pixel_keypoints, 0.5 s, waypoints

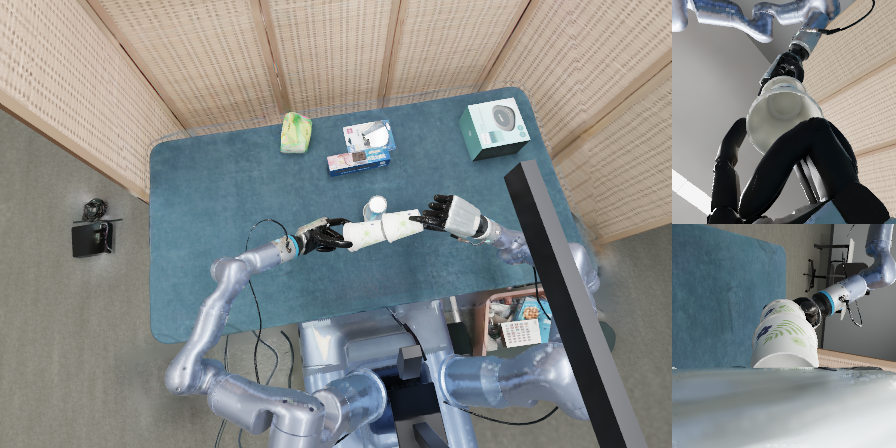R 187 -8 828, -91 22 35, -39 -18 -90, 55, tips -22 86 127, -34 131 143, -36 73 93, -45 82 72, -60 80 61. L 38 31 883, 91 -22 -34, 21 -47 86, 72, tips 33 78 131, 46 140 137, 41 79 82, 52 86 67, 65 83 53. Camera 1113, -1 -28 -96

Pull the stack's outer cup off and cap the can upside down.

R631450488589478513577471533i500500500 L468533505512507502507532510t500500500i500500500
